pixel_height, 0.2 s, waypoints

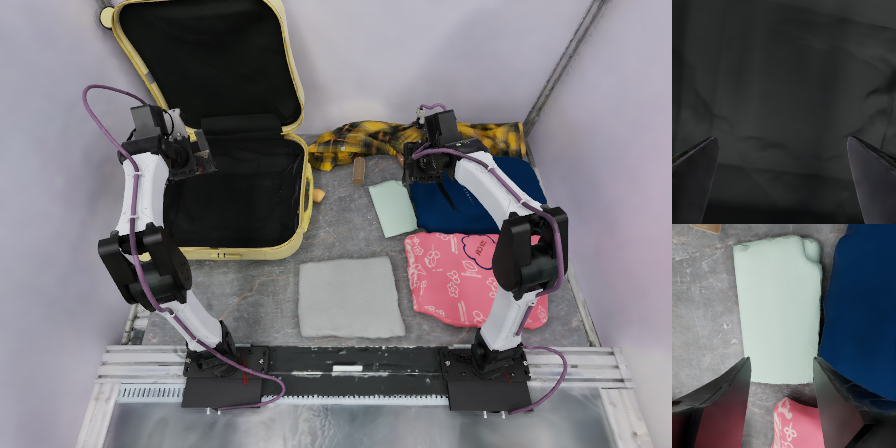R 177 781 596, -25 79 56, 97 18 18, 45. L -385 729 590, -2 78 62, 97 -13 19, 87. Camera 937, -3 86 51, 100 4 0

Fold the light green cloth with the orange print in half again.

R413174173504500500499 L197172209
